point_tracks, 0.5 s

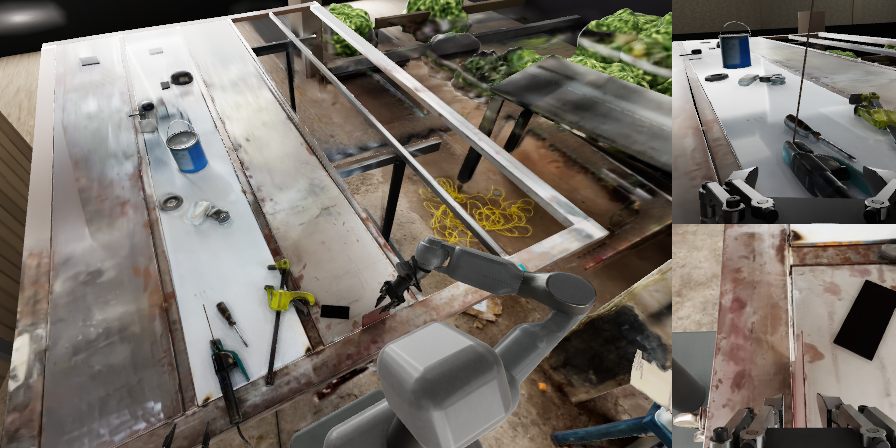R 153 304 1154, -45 72 53, -43 -69 58, 29. L -396 551 888, -5 -59 81, 100 -3 3, 89. Camera 1178, 0 -64 -77
0: (397.4, 288.5, 1.091)
1: (382.5, 315.1, 1.140)
2: (375.5, 303.4, 1.168)
10: (176.4, 478.2, 0.791)
11: (211.9, 423.7, 0.890)
12: (171.6, 425.9, 0.886)

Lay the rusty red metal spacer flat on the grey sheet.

0: (396.7, 290.9, 1.102)
1: (382.0, 317.3, 1.151)
2: (375.0, 305.5, 1.180)
